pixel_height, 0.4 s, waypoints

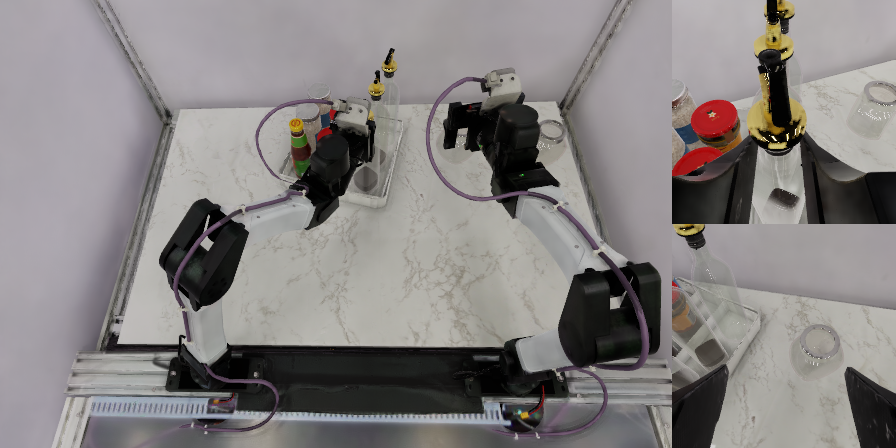R 235 681 630, -16 19 97, 99 0 16, 85. L 26 711 649, 36 -1 93, 93 0 -36, 28. Camera 949, -5 87 50, 100 5 0

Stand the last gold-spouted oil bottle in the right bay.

R469118268501499500501 L366119255497500503527
